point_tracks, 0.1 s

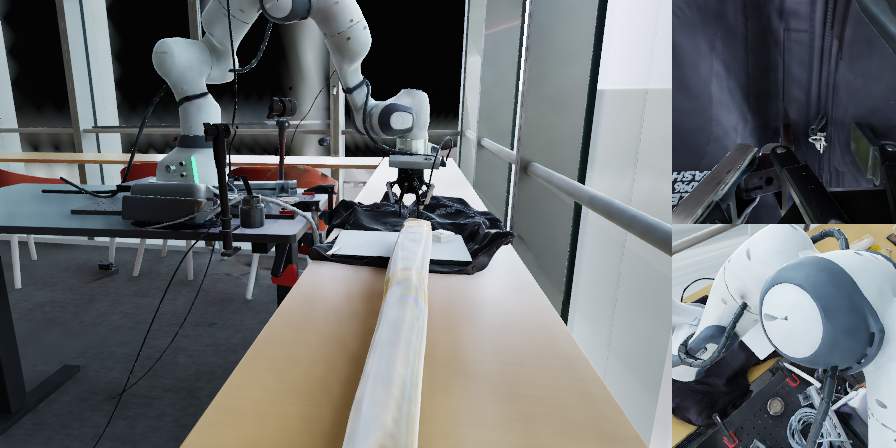R 213 -30 1363, -1 97 24, -99 -5 16, 46. Camera 325, 0 -97 -24
0: (410.8, 172.9, 1.335)
1: (420.2, 214.4, 1.358)
2: (397.5, 213.4, 1.368)

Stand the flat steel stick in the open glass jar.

0: (411.5, 172.2, 1.335)
1: (421.1, 213.6, 1.358)
2: (398.7, 212.8, 1.368)
